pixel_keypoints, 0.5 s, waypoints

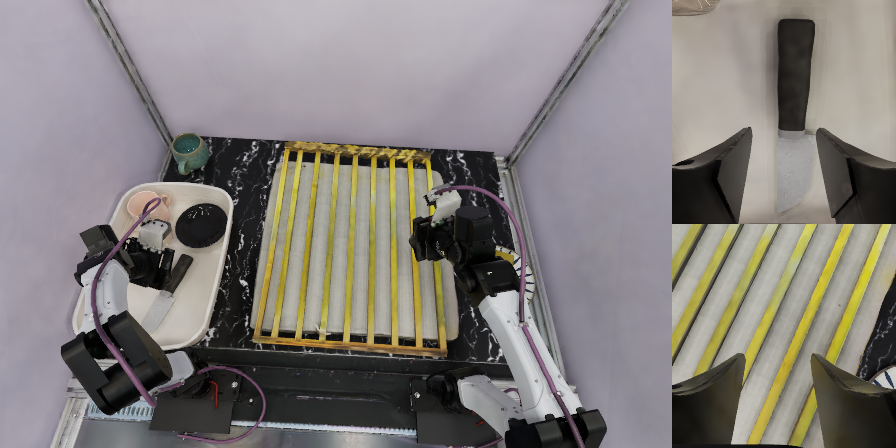R 203 28 855, -30 -39 87, 93 -31 19, 54. L -454 127 946, 9 -1 100, 95 29 -9, 56. Camera 985, 2 -49 -87

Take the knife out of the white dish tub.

R617554500572526500603511501 L297591508341586505317575508
